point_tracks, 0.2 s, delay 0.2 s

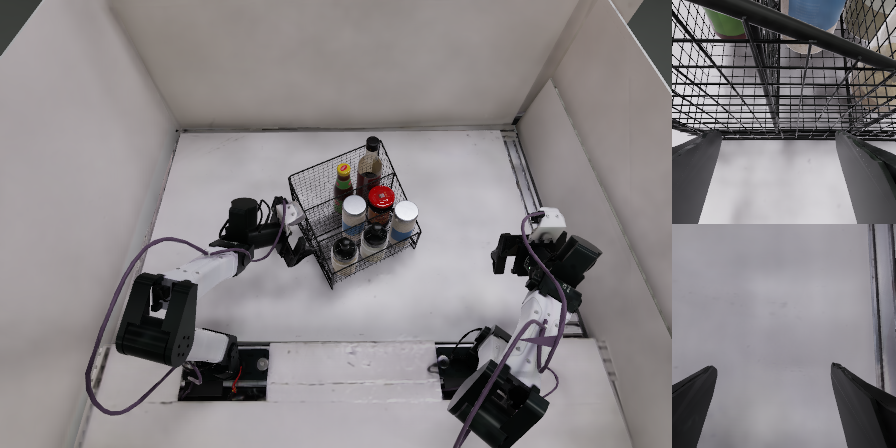R 425 66 886, -2 -44 90, 100 -3 1, 91. L -85 29 964, 82 -16 55, 45 77 -45, 92. Camera 940, -1 -49 -87
0: (539.5, 280.7, 0.778)
1: (490.6, 252.4, 0.885)
2: (537.0, 251.0, 0.886)
10: (260.3, 243.9, 0.898)
11: (312.4, 252.5, 0.939)
12: (294.7, 218.8, 0.989)

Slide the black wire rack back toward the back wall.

0: (539.5, 280.6, 0.778)
1: (490.6, 252.3, 0.885)
2: (536.9, 250.9, 0.886)
10: (280.1, 223.3, 0.912)
11: (331.5, 235.9, 0.935)
12: (318.8, 199.4, 0.983)
